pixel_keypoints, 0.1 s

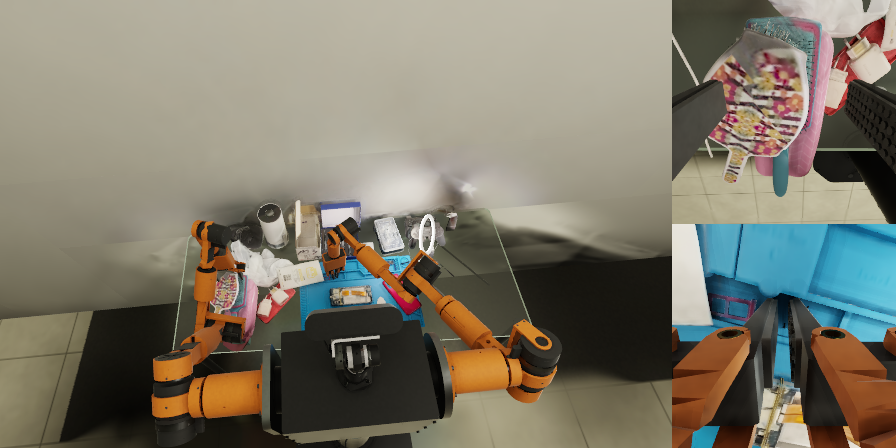R -5 208 1556, 1 50 87, 94 -30 17, 7. L -372 191 1356, 5 55 84, 100 -8 0, 73. Camera 1440, -3 -54 -84

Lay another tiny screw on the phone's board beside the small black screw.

R498559500497578501501576500 L386557500
